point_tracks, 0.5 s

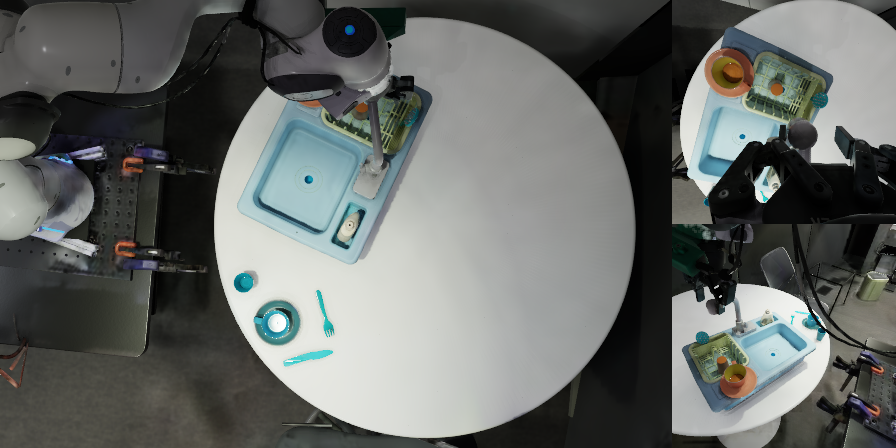R 75 -228 1259, 17 7 98, 98 5 -18, 60. Camera 1516, 0 -7 -100
0: (369.6, 78.6, 1.141)
1: (356.1, 96.6, 1.266)
2: (400.3, 97.5, 1.252)

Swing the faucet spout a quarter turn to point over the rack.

0: (376.1, 71.3, 1.103)
1: (361.5, 88.5, 1.228)
2: (407.0, 92.3, 1.214)
